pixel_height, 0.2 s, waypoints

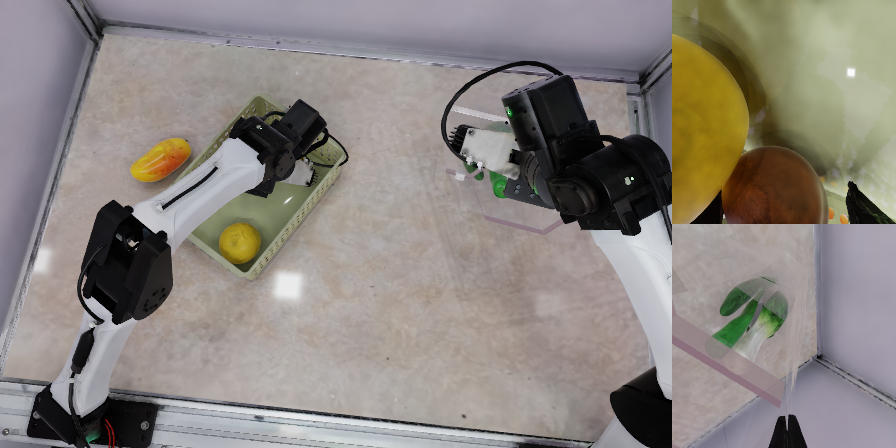R 270 624 313, 18 80 57, 21 -60 77, 1. L -142 877 420, -33 84 43, -29 34 -89, 75. Camera 920, 1 95 32, 100 -1 0

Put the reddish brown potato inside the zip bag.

R530152296500500500499 L252160037501500502495
